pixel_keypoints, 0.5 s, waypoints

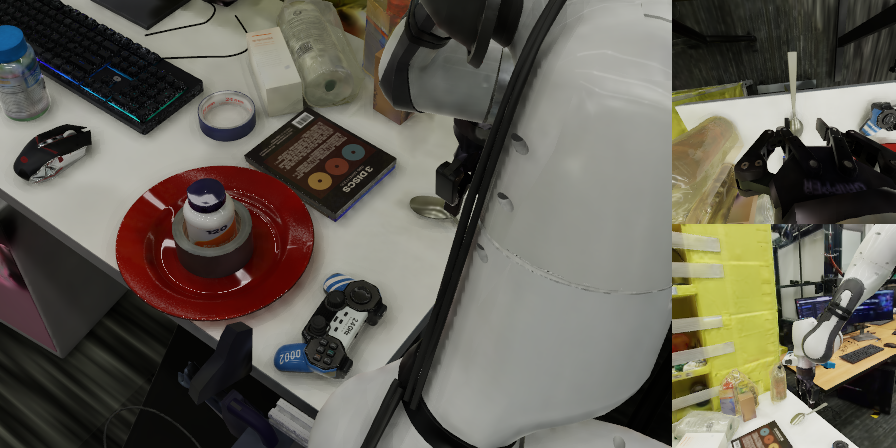R 169 -36 1075, -7 65 75, -68 53 -52, 51. Camera 875, 1 -63 -77

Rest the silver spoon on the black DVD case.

R639366509639442508613485512
